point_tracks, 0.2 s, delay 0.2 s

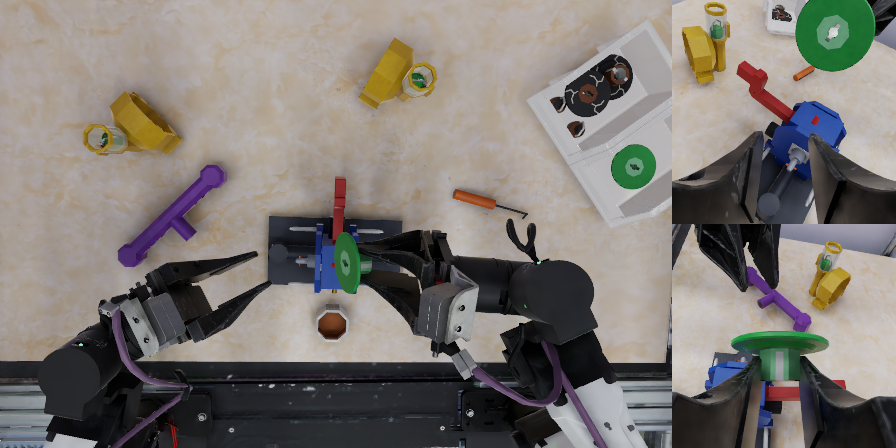R 30 45 558, -100 -7 6, 5 -95 -31, 28. L -99 56 583, 88 -48 0, 48 87 -10, 36. Camera 783, 3 11 -99
0: (469.3, 271.7, 0.551)
1: (361.1, 282.7, 0.565)
2: (364.0, 243.7, 0.550)
10: (163.6, 319.6, 0.583)
11: (263.2, 292.2, 0.580)
12: (241.4, 250.4, 0.586)

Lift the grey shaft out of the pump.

0: (469.3, 271.6, 0.551)
1: (361.9, 271.6, 0.561)
2: (363.1, 255.2, 0.555)
10: (160.0, 314.2, 0.602)
11: (259.1, 291.2, 0.614)
12: (238.6, 253.4, 0.596)
